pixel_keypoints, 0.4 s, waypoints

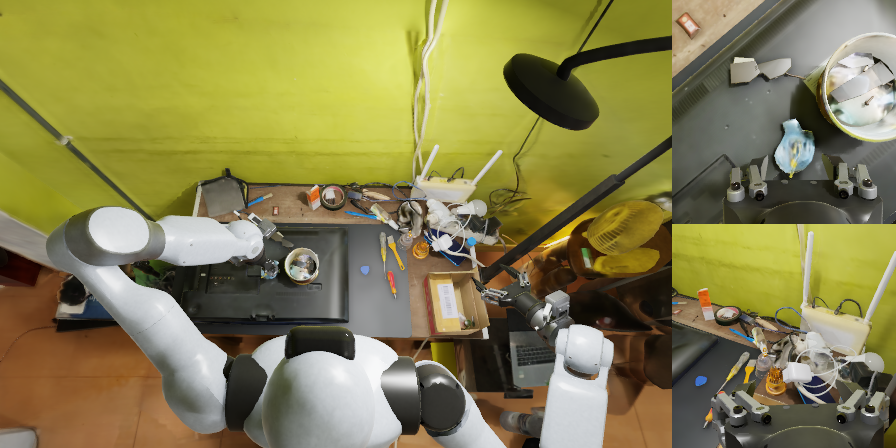R 412 130 995, -33 -45 83, 91 -37 16, 90. L -222 141 1178, 4 35 93, 78 57 -25, 62. Camera 1235, 1 -41 -91

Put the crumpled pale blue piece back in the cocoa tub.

L425556529443584526423559527
